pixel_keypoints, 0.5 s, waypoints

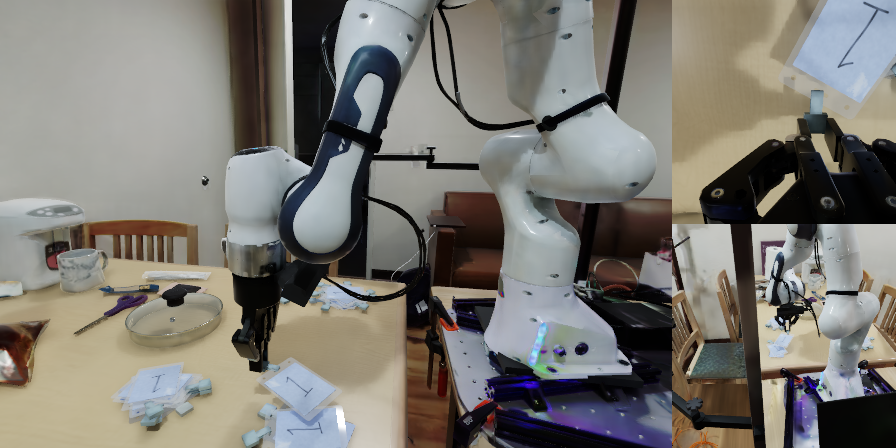R -129 227 570, -5 96 28, -19 27 -94, 20. Camera 417, 1 -97 -23

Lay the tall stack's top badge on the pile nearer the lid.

R428530848431600804427605849
